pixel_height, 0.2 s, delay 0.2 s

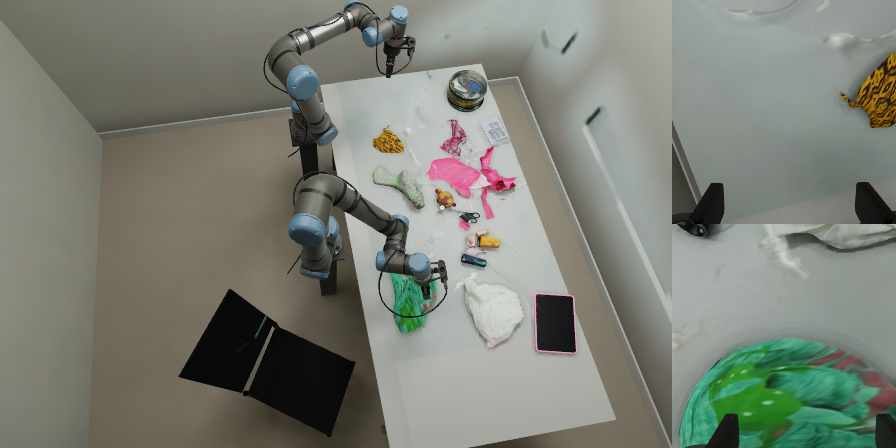R 368 1757 479, 28 96 1, 9 -2 -100, 88. L 240 1568 1430, -1 100 0, -11 0 -99, 88. Camera 1866, 0 92 39, 100 0 0

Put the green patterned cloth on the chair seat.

R418293069502501503500 L389070298
